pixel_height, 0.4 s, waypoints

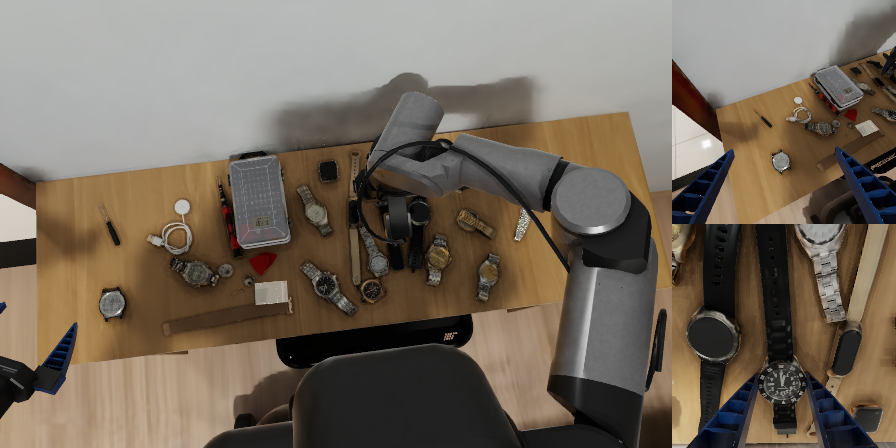R 89 1007 290, 0 100 0, -99 0 -15, 44. L -407 770 41, 22 59 77, 96 -1 -27, 101. Camera 1031, 0 97 22, 100 0 0

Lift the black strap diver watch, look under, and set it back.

R384195014500500500515
